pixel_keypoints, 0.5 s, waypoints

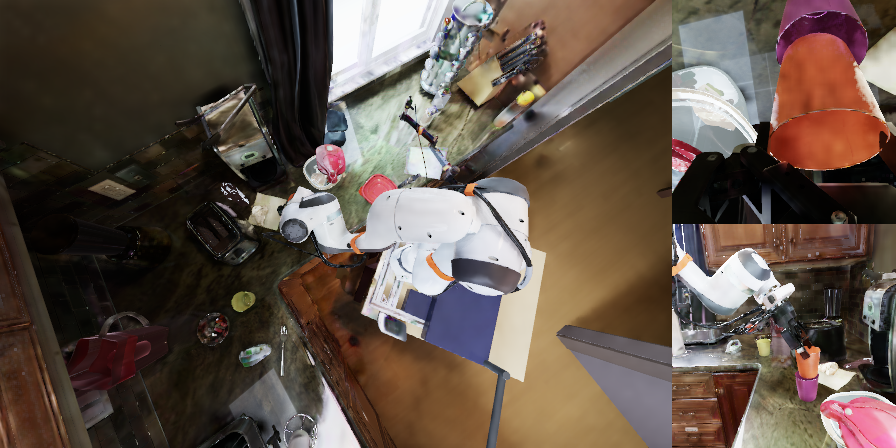R -157 -92 870, -15 -31 94, -95 29 -5, 77. Camera 988, 0 -23 -97

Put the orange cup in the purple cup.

R463483551469469544456476546
